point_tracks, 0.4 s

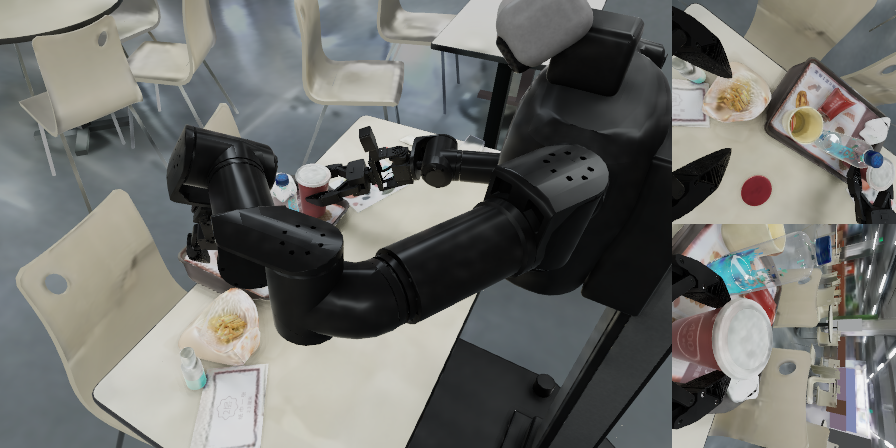R -73 -89 1377, -94 20 27, 6 -68 73, 76. L -191 71 1011, -2 45 89, 100 -5 5, 92. Camera 967, 0 -73 -69
0: (351.8, 179.2, 1.344)
1: (306.0, 201.7, 1.342)
2: (309.6, 178.2, 1.412)
10: (225.3, 234.0, 0.904)
11: (265.2, 259.5, 1.014)
12: (206.3, 262.8, 1.009)

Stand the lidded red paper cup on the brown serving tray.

0: (351.6, 182.0, 1.350)
1: (305.7, 206.6, 1.340)
2: (309.7, 179.0, 1.422)
10: (225.3, 234.1, 0.904)
11: (265.4, 259.4, 1.014)
12: (206.1, 262.8, 1.009)
